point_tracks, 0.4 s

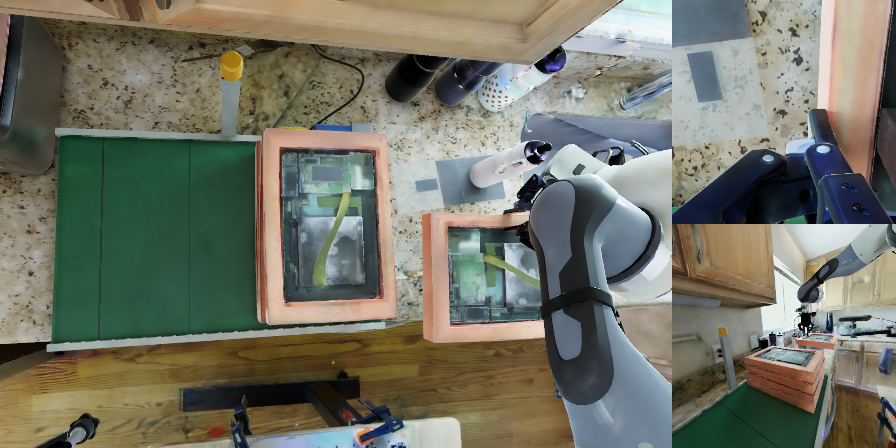R 317 -7 806, -25 12 96, 2 99 -12, 24. Camera 934, 24 -13 -96
0: (563.2, 209.9, 0.691)
1: (512.8, 207.6, 0.808)
2: (514.4, 232.3, 0.803)

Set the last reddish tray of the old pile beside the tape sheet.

0: (532.8, 212.3, 0.764)
1: (491.4, 217.1, 0.880)
2: (492.3, 227.3, 0.878)
